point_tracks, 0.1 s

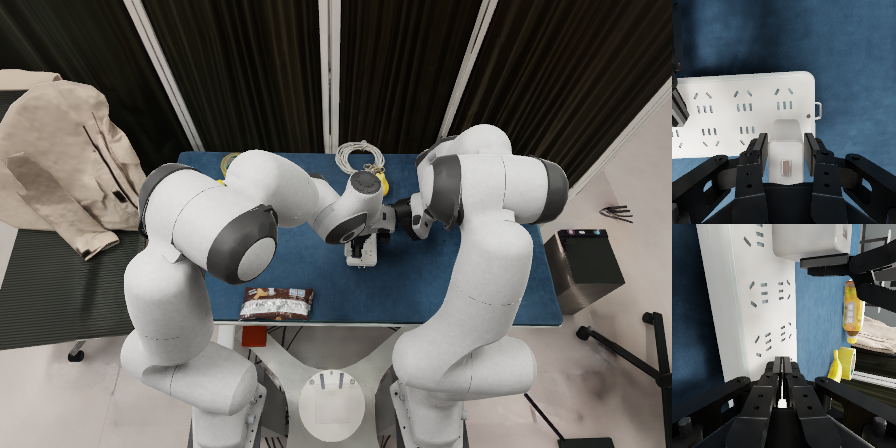R 98 -15 1248, -85 18 50, -52 -48 -71, 1. L 58 66 1175, -2 48 88, -7 87 -48, 33. Camera 1118, 1 -50 -87
0: (404.6, 211.4, 1.188)
1: (369.7, 220.7, 1.255)
2: (366.4, 217.2, 1.240)
10: (359.1, 227.3, 1.070)
11: (355.8, 255.4, 1.162)
12: (356.6, 238.8, 1.188)

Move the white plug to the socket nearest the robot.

0: (404.4, 210.0, 1.178)
1: (370.7, 221.1, 1.250)
2: (367.3, 218.0, 1.237)
10: (359.2, 226.7, 1.067)
11: (355.6, 258.5, 1.154)
12: (356.8, 235.0, 1.190)
